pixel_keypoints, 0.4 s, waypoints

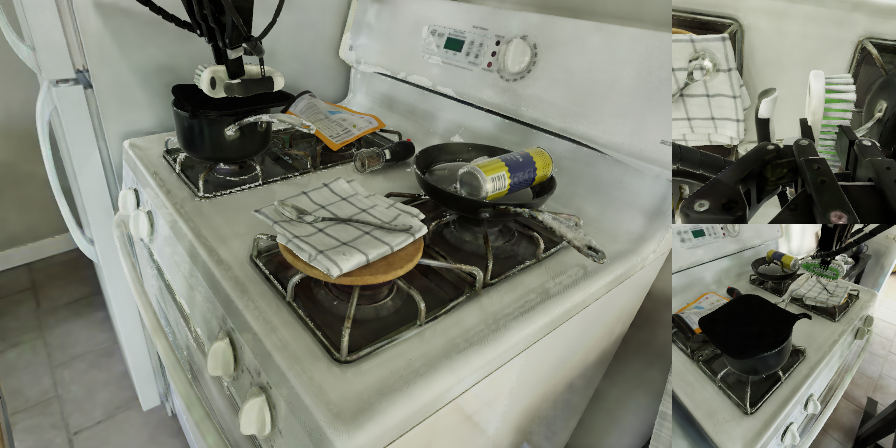R -131 -196 543, 10 79 61, -65 -42 64, 23. Camera 351, 4 -85 -53

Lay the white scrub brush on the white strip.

R359274619390404624384396595
